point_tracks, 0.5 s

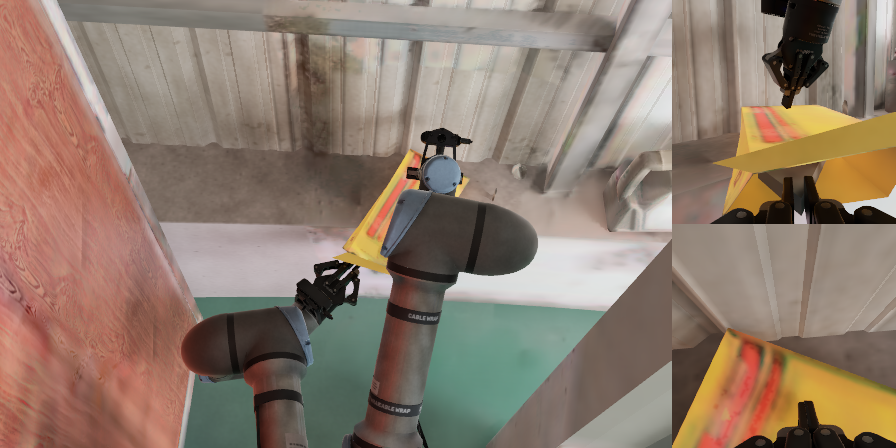R 225 -111 2099, 5 -4 100, 99 12 -5, 1. L 50 87 2063, 68 -67 28, 73 63 -26, 11. Camera 2564, 0 -39 -92
0: (436.0, 175.2, 1.979)
1: (428.4, 175.6, 2.099)
2: (437.3, 176.6, 2.098)
10: (321.7, 298.6, 2.029)
11: (362.8, 266.3, 2.059)
12: (352.9, 257.7, 2.067)

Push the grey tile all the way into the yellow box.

0: (436.0, 175.1, 1.979)
1: (428.6, 175.6, 2.099)
2: (437.2, 176.6, 2.098)
10: (323.9, 295.7, 2.032)
11: (364.9, 263.4, 2.062)
12: (355.2, 254.9, 2.070)
